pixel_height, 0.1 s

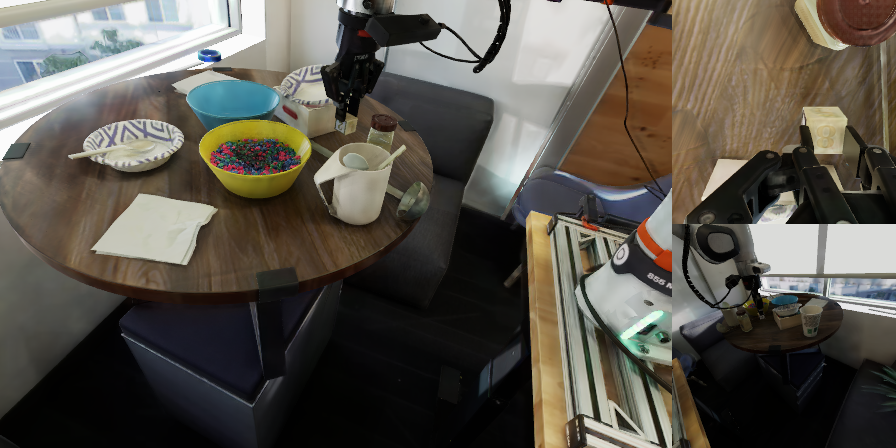R 50 284 632, -3 100 -1, -72 -2 -69, 30. Camera 364, 7 66 74, 99 -10 0

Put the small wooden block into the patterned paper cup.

R356084133500501497470
